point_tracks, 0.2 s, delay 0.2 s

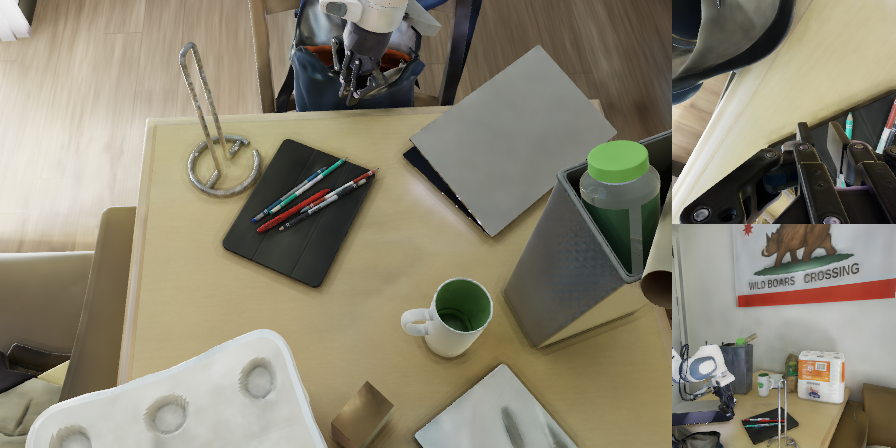R 24 -231 1087, -20 57 80, 57 73 -37, 19. Camera 974, 0 -46 -89
0: (366.0, 40.2, 0.991)
1: (343.5, 87.5, 1.095)
2: (356.0, 101.7, 1.080)

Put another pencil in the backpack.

0: (357.7, 79.7, 0.990)
1: (333.5, 125.5, 1.090)
2: (347.2, 139.9, 1.075)
